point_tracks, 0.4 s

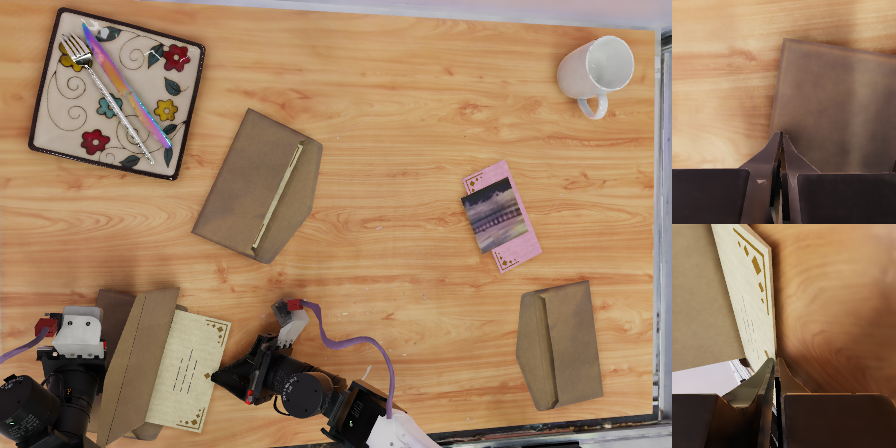R -179 234 833, -89 -25 37, 35 13 93, 3. L -359 171 781, -14 -63 77, 97 8 24, 0. Camera 857, 18 2 -98
0: (287.1, 402.7, 0.788)
1: (217.2, 374.6, 0.823)
2: (225.4, 372.6, 0.844)
10: (72.3, 413.7, 0.689)
11: (99.0, 340.4, 0.784)
12: (84.3, 340.1, 0.779)

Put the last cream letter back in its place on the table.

0: (296.3, 412.8, 0.766)
1: (223.9, 383.6, 0.799)
2: (230.8, 381.5, 0.818)
10: (80.3, 416.1, 0.698)
11: (110.8, 345.7, 0.796)
12: (96.6, 345.1, 0.792)
